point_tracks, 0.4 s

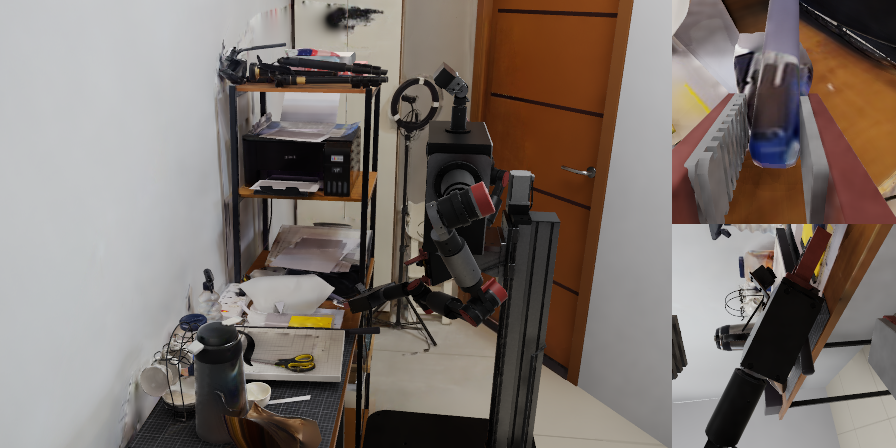R 243 163 2134, -87 32 -37, 15 90 41, 70. L 45 259 2099, -63 26 73, 68 -25 69, 19. Camera 1005, 0 -94 -34
0: (439.6, 261.1, 2.178)
1: (408.4, 261.5, 2.116)
2: (411.3, 285.2, 2.153)
10: (375.1, 297.3, 2.012)
11: (354.0, 301.9, 2.113)
12: (345.9, 306.0, 2.086)

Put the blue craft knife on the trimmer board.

0: (439.6, 261.1, 2.179)
1: (408.4, 261.6, 2.116)
2: (411.3, 285.2, 2.153)
10: (382.7, 293.8, 2.001)
11: (357.9, 298.4, 2.093)
12: (353.9, 300.4, 2.079)
